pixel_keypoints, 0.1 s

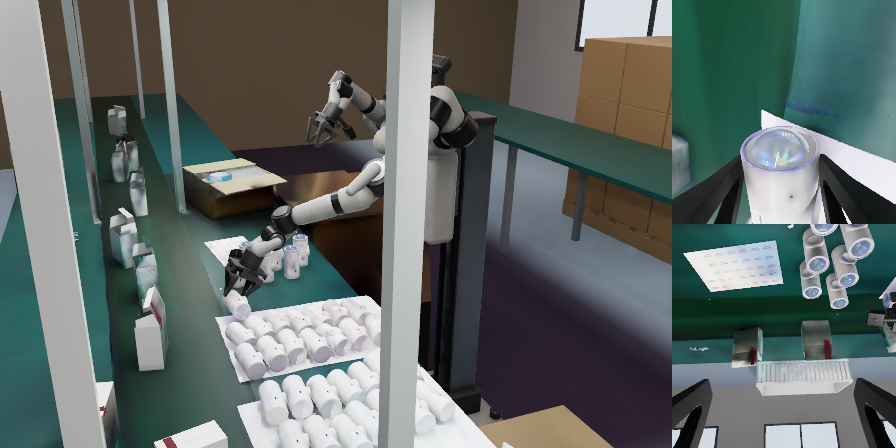R -72 -264 2087, -54 84 8, 33 30 -90, 89. L -278 195 1781, -45 89 11, 79 33 52, 47. Camera 853, 0 -94 -34

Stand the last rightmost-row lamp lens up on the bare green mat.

L419544497408607493390598497
